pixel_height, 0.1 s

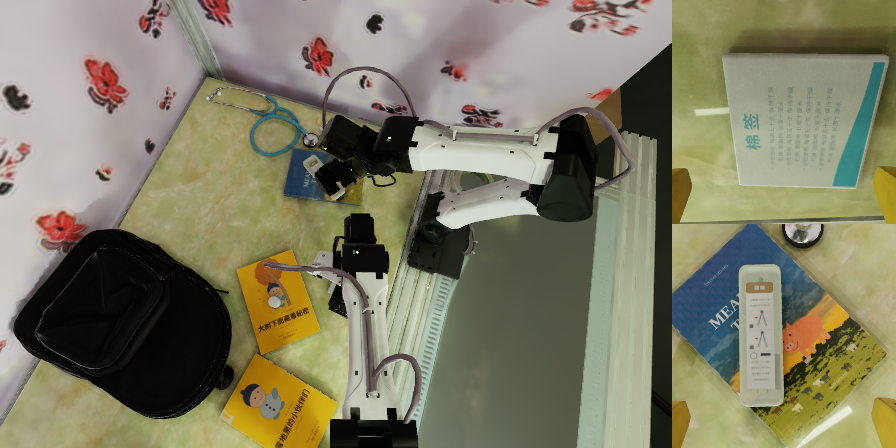R 14 647 354, -30 88 38, 78 0 62, 92. L 41 719 91, 0 100 -3, 41 3 91, 92. Camera 766, 0 95 32, 100 0 0

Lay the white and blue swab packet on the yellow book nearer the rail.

R342168119500500500501 L353281027505504500501
